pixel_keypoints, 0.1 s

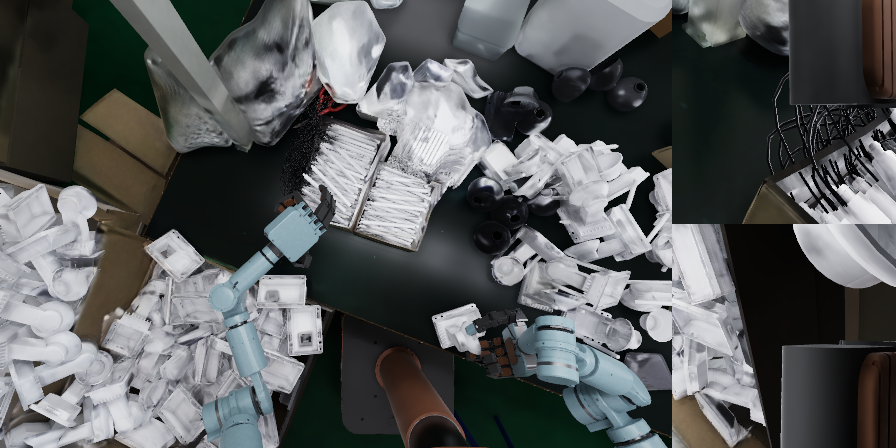R 339 296 918, -97 2 22, -14 -81 -56, 77, tips -71 -62 115, -97 -158 118, -68 -159 116, -14 -81 62, 5 -92 53. L -91 -22 940, -40 -35 85, 52 -85 -11, 114, tips -79 57 118, -104 184 107, -78 195 104, -12 82 61, 8 92 53. Camera 1082, 0 -7 -100

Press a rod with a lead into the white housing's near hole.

R684677502632690500634656505t500500500m500499500r500500500l500500500 L476516514475455514446528511t499497501i495510494m495510494r500500500l500500500
